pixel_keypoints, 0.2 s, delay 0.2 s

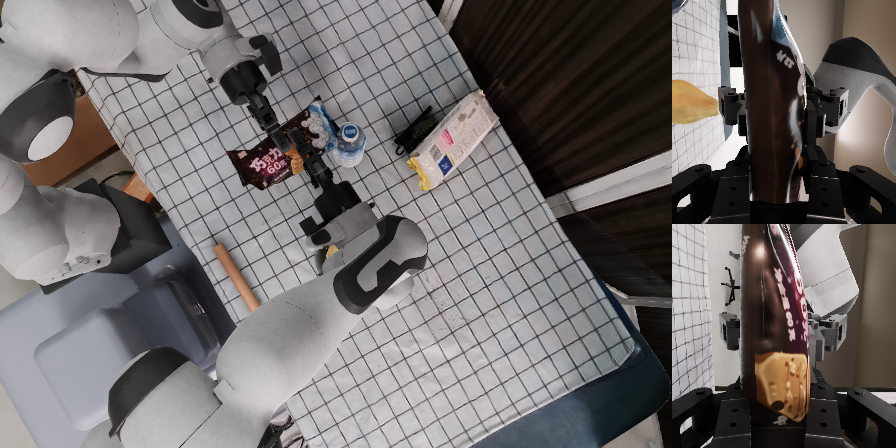R -68 -148 1120, -54 -84 8, 0 -10 -100, 28. L -95 -141 1119, 53 84 -8, 1 -10 -100, 28. Camera 1347, 0 -10 -100

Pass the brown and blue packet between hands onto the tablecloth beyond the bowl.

R498460501463381499462373503 L412298499445374484449389513
